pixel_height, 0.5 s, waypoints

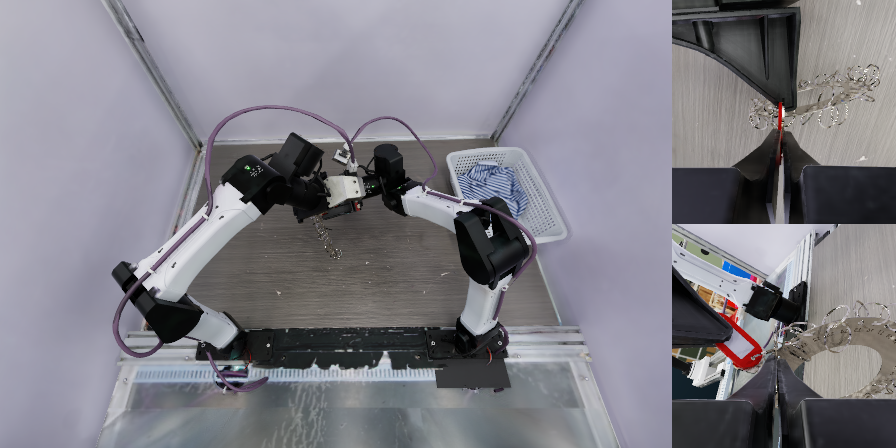R -40 639 395, -96 5 -28, -12 82 56, 2. L -55 592 377, 47 83 32, 18 26 -95, 3. Camera 856, -2 87 49, 100 3 0

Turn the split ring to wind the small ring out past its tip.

R327213219500497501498 L318210258501498502497
